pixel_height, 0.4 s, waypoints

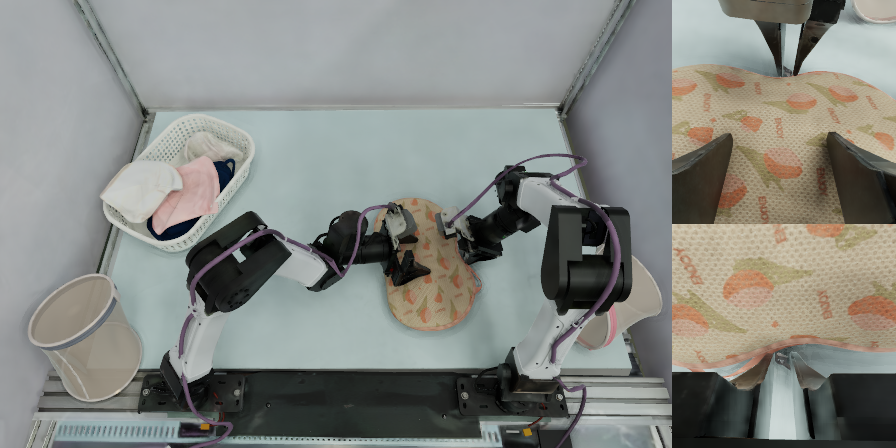R 266 932 461, -54 84 -7, -7 4 100, 14. L 154 894 451, 96 20 19, 21 -10 -97, 77. Camera 963, -2 86 51, 100 2 0

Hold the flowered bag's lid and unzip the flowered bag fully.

R468256030501500500499 L414263042494500509501
